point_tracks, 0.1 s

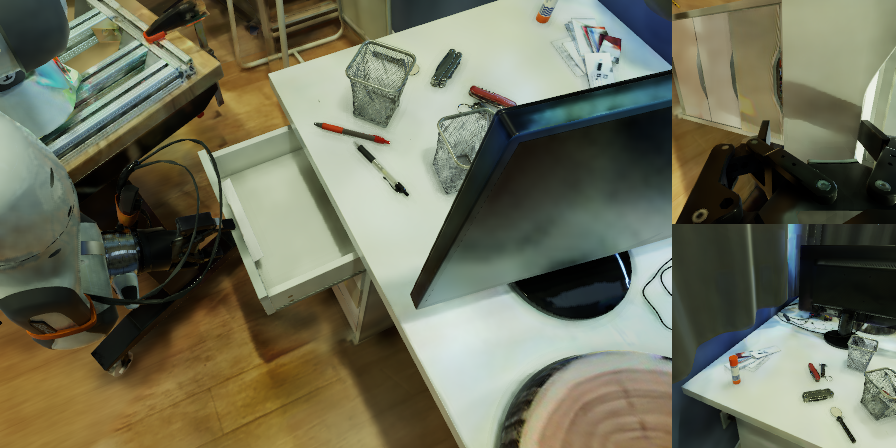R -203 26 813, 80 -13 59, 42 -57 -70, 88. Camera 626, 1 -45 -89
0: (162.7, 248.2, 0.743)
1: (221.8, 253.1, 0.852)
2: (235.9, 221.3, 0.775)

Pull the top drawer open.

0: (153.6, 256.8, 0.751)
1: (208.7, 264.2, 0.864)
2: (227.2, 233.2, 0.796)
